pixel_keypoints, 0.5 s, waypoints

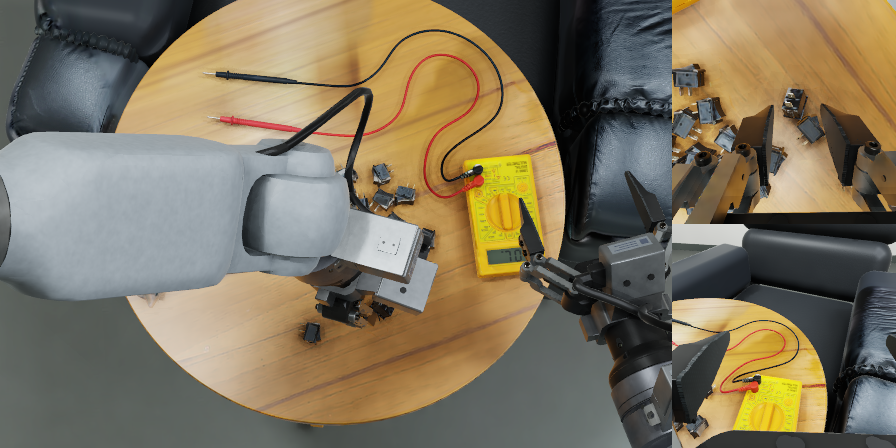R 212 -34 985, -24 -84 49, 97 -24 7, 98. L 42 76 1083, 28 32 91, -31 92 -23, 34. Camera 1112, 0 -24 -97

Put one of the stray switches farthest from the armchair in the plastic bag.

L518576526540665523558585523
